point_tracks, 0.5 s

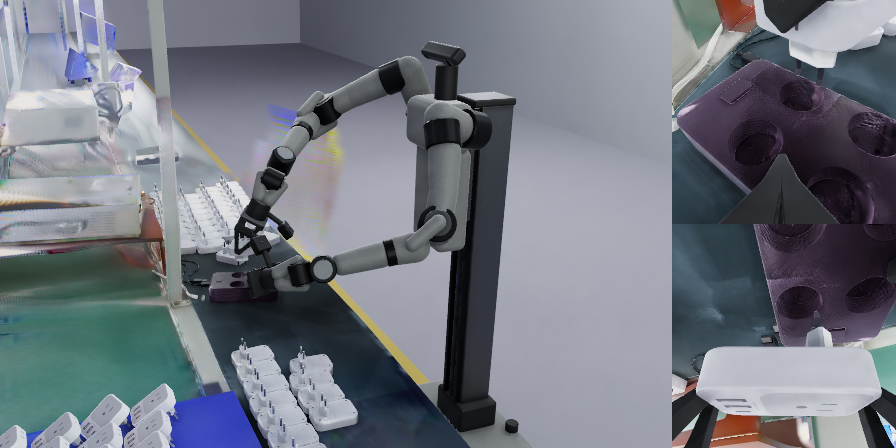R -248 54 1884, -44 85 30, -4 31 -95, 82. L -219 148 1832, -61 13 78, 76 -21 62, 0. Camera 819, 0 -94 -34
0: (260.1, 205.6, 1.848)
1: (244.6, 238.3, 1.932)
2: (238.1, 251.4, 1.836)
10: (275.8, 278.6, 1.737)
11: (253.6, 280.9, 1.838)
12: (247.1, 283.0, 1.825)

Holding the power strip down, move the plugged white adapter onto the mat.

0: (257.6, 185.7, 1.879)
1: (249.0, 229.0, 1.920)
2: (243.4, 230.4, 1.860)
10: (293.5, 268.6, 1.728)
11: (276.2, 263.1, 1.842)
12: (254.5, 273.0, 1.798)
